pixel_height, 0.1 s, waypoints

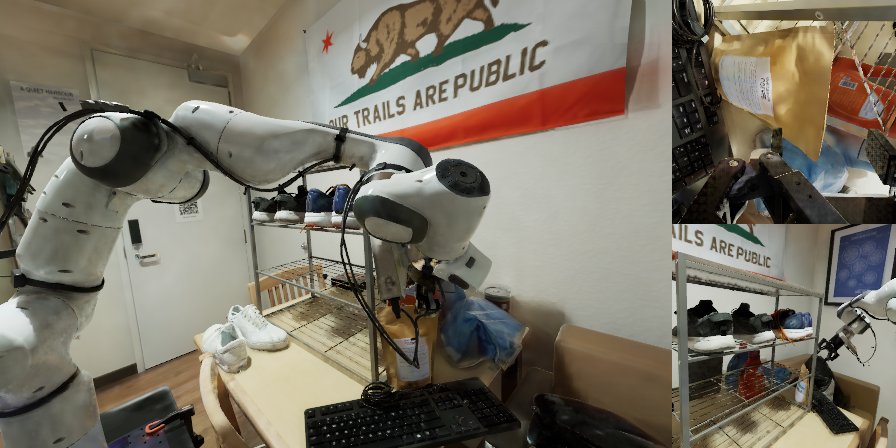R 160 244 575, 0 73 68, 0 -68 73, 64. Camera 527, -1 12 99, 100 7 0

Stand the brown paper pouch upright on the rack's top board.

R413301263500500500501
